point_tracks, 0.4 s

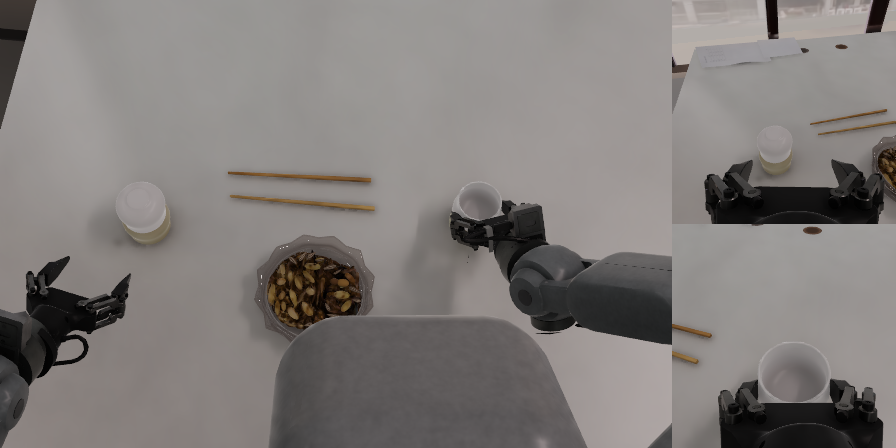R 223 -24 1449, -18 -32 93, 96 -24 11, 75. L -322 60 1232, 23 -47 85, 96 26 -11, 89. Camera 1373, 0 -42 -91
0: (502.7, 234.1, 1.337)
1: (447.5, 216.0, 1.444)
2: (504.3, 201.7, 1.454)
10: (54.6, 318.4, 1.130)
11: (135.9, 279.4, 1.226)
12: (60.6, 257.8, 1.238)

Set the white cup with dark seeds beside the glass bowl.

0: (500.8, 234.4, 1.293)
1: (456.4, 212.9, 1.402)
2: (490.1, 204.3, 1.408)
